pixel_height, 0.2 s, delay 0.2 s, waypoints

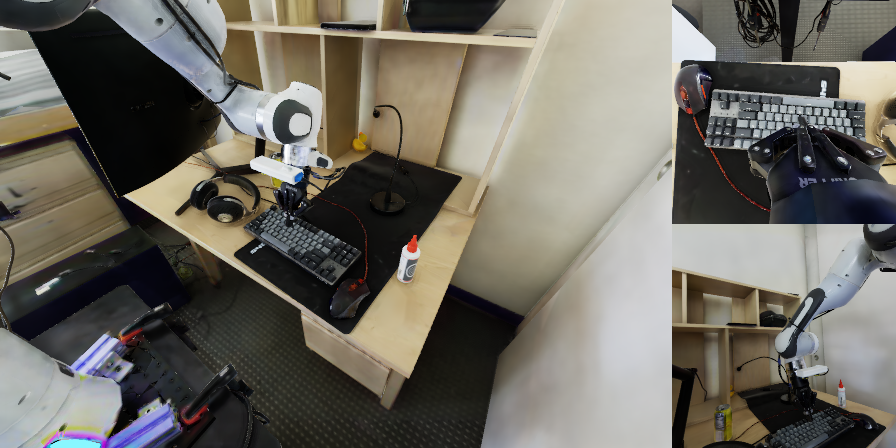R -133 474 565, -19 94 -29, -82 1 58, 0. Camera 555, 0 65 76, 100 1 0

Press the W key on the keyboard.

R278214075502505501501
